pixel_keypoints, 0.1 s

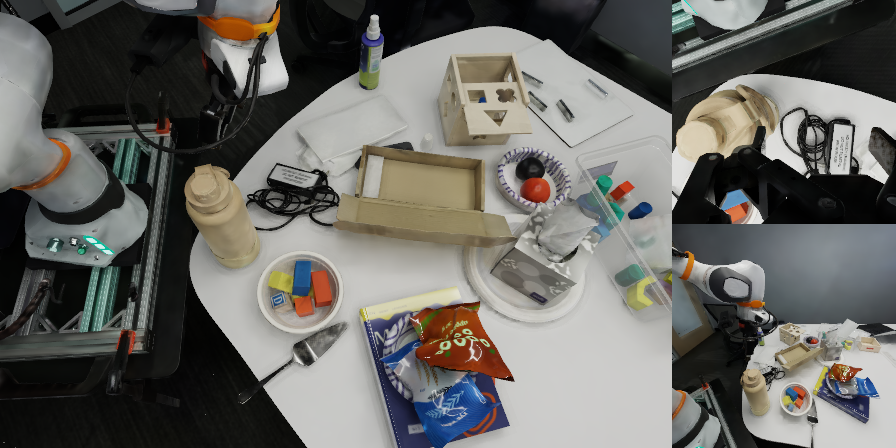R -174 -155 680, -28 41 87, 29 -83 48, 86. Camera 804, 0 -45 -89

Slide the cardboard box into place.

R429289530403395533441333526
